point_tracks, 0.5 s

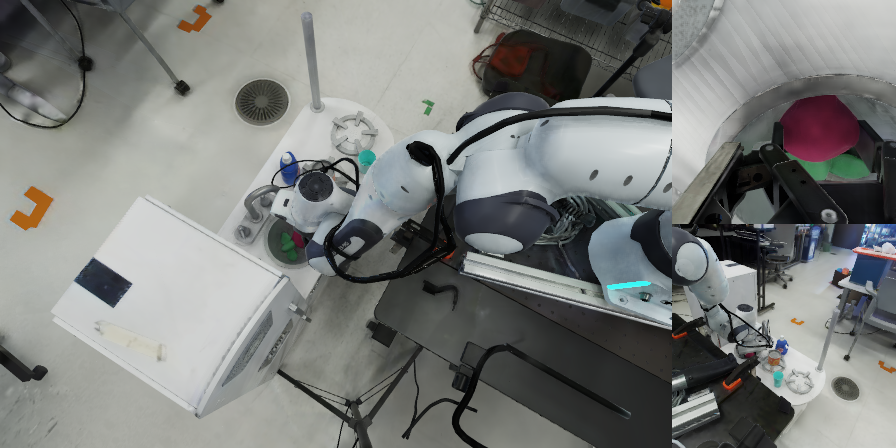R -93 34 1116, -15 32 93, 45 86 -22, 56. Camera 1060, 0 -28 -96
0: (306.3, 222.1, 1.003)
1: (297.0, 224.4, 1.124)
2: (308.8, 248.0, 1.107)

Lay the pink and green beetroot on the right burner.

0: (307.5, 225.0, 1.000)
1: (302.6, 225.5, 1.123)
2: (306.6, 251.5, 1.101)
